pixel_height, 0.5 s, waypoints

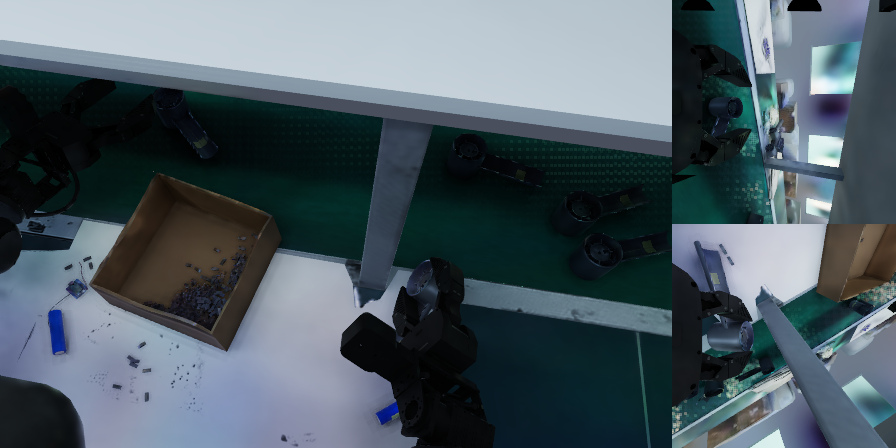R 128 681 255, 4 57 82, 59 -68 44, 60. L -342 641 579, 47 18 86, 88 0 -48, 82. Camera 770, 0 89 45, 100 0 0

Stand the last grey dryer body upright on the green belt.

R467254094539518537459 L134091129500500500499
